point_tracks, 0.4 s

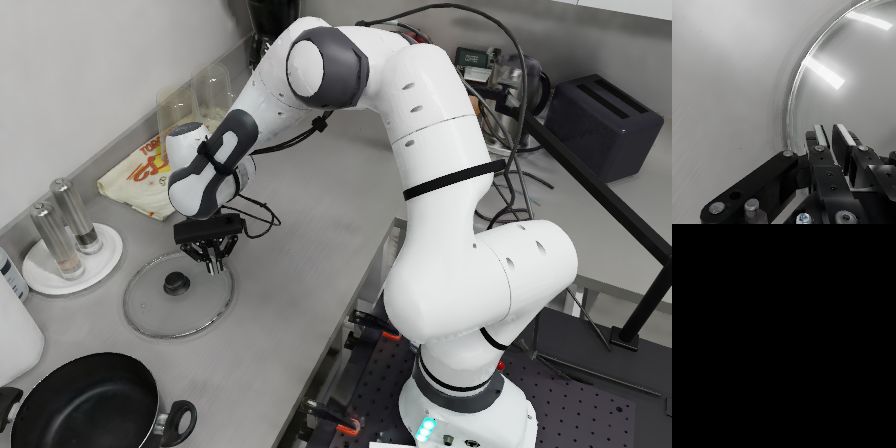R -273 101 1205, 5 84 54, -97 17 -17, 12. Camera 984, 0 -71 -71
0: (205.9, 224.0, 1.141)
1: (222.7, 267.2, 1.208)
2: (208.6, 269.8, 1.203)

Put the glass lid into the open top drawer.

0: (177.4, 206.6, 1.104)
1: (208.1, 250.2, 1.176)
2: (169.6, 256.8, 1.161)
